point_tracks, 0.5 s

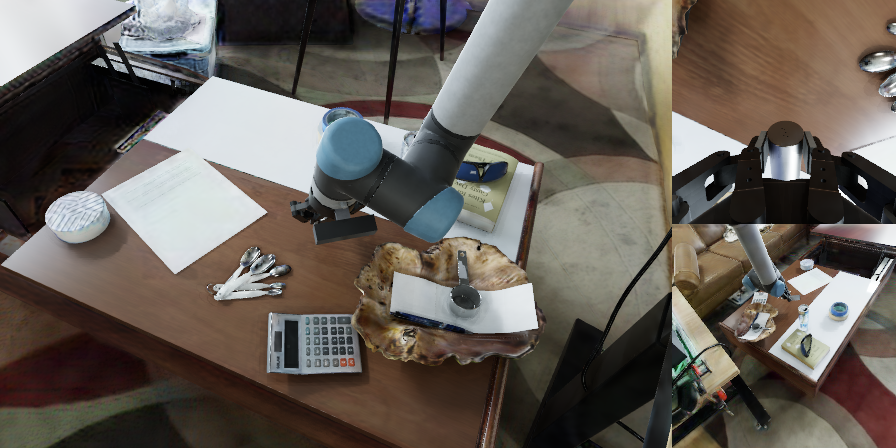R -19 -14 815, -12 28 95, -97 17 -18, 30. Camera 691, 3 -65 -76
0: (333.7, 193.9, 0.701)
1: (339.1, 214.1, 0.820)
2: (312.2, 218.8, 0.811)

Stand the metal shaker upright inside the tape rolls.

0: (332.9, 185.6, 0.713)
1: (328.6, 211.5, 0.827)
2: (317.6, 212.2, 0.823)
